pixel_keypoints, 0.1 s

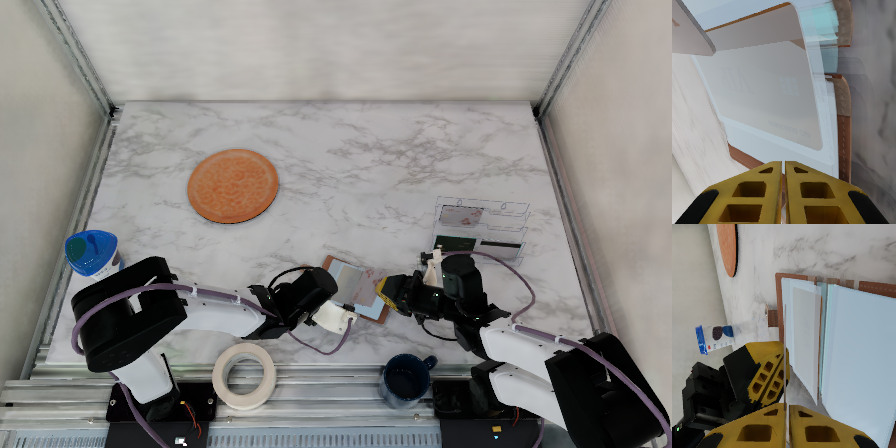R 89 132 946, -82 -11 57, 38 62 68, 0. L -24 134 995, 35 -14 93, -42 86 28, 0. Camera 944, 1 -51 -86

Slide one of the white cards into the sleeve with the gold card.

R603615515545595509547600505 L465621505485606506490592505
